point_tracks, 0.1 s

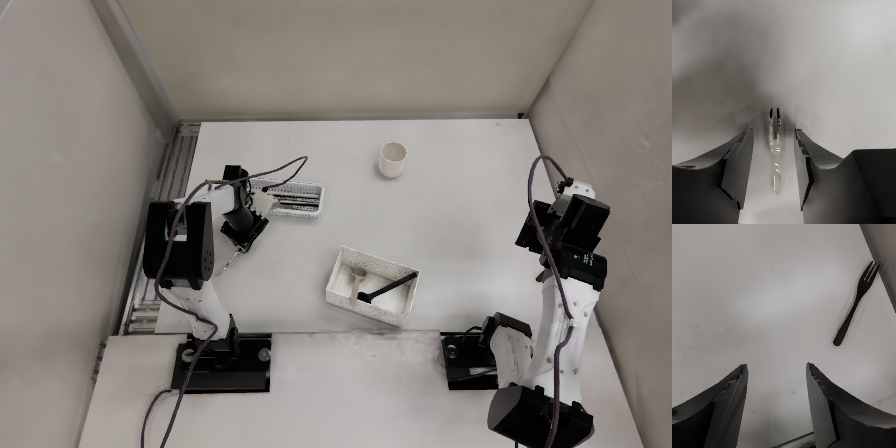R 433 25 833, 26 -28 92, 93 31 -17, 44. L -252 53 1039, 6 39 92, 80 53 -28, 35. Camera 951, 0 -49 -87
0: (549.3, 254.9, 0.722)
1: (520.5, 230.8, 0.838)
2: (550.8, 240.2, 0.827)
10: (228.7, 226.7, 0.929)
11: (250.3, 249.1, 1.031)
12: (235.4, 238.0, 1.047)

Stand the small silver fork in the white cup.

0: (549.3, 254.9, 0.722)
1: (520.3, 230.9, 0.838)
2: (551.0, 240.4, 0.827)
10: (230.0, 229.3, 0.941)
11: (251.1, 252.3, 1.042)
12: (236.5, 241.4, 1.058)
